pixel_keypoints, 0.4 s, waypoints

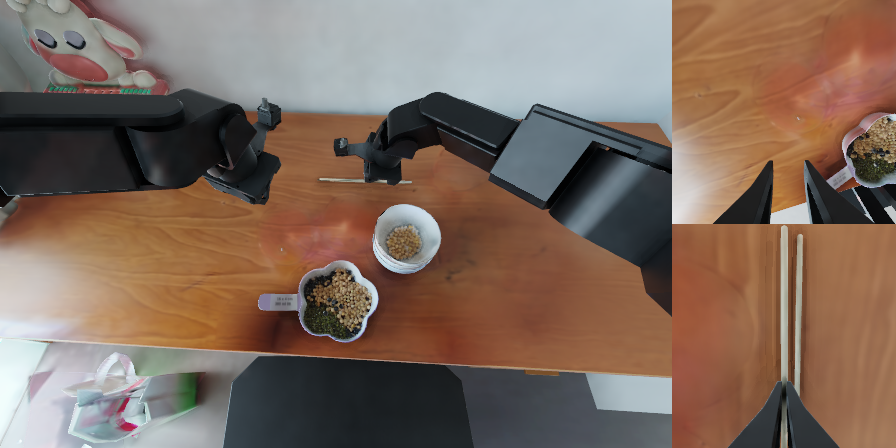R 74 -102 667, -26 35 90, 4 -93 37, 3. L -128 -47 485, 6 37 92, 90 37 -21, 23. Base. Camera 567, 0 -49 -87

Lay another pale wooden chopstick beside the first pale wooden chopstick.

R555391518533441517533431513 L392391500434465499410449501 B500500500
